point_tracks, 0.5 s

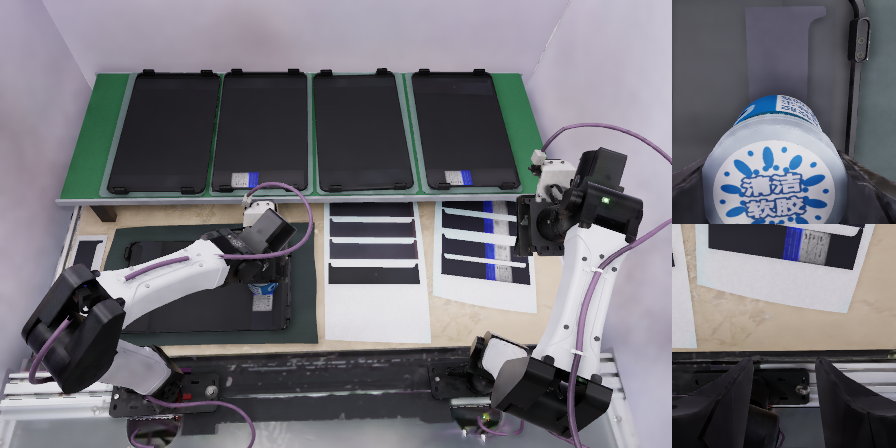R 345 43 840, -4 8 100, 100 -1 4, 40. L -156 99 982, -4 -1 100, 100 -1 4, 67. Camera 963, 3 -50 -87
0: (564.7, 245.6, 0.720)
1: (512.9, 248.3, 0.839)
2: (546.0, 247.9, 0.841)
10: (253.6, 278.4, 0.862)
11: (282.0, 271.0, 0.984)
12: (240.2, 271.5, 0.980)

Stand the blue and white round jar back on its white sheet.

0: (564.7, 245.7, 0.720)
1: (513.0, 248.3, 0.839)
2: (545.9, 247.9, 0.841)
10: (240.4, 273.7, 0.820)
11: (263.0, 268.1, 0.940)
12: (237.6, 267.8, 0.938)
